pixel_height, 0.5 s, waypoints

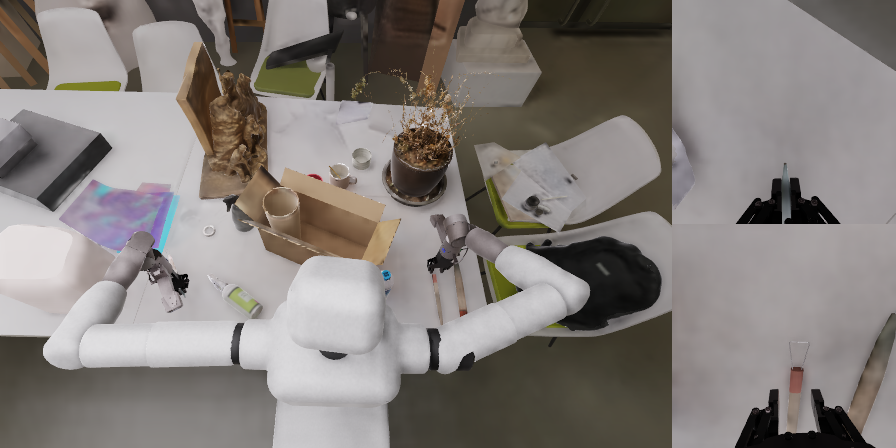R 372 1160 472, -1 100 -8, 100 2 7, 30. L -513 1161 391, 7 99 -12, -87 0 -50, 7. Camera 1215, 1 87 49, 100 -1 0

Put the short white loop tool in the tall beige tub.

R437274037499502499501 L182291053500500500493
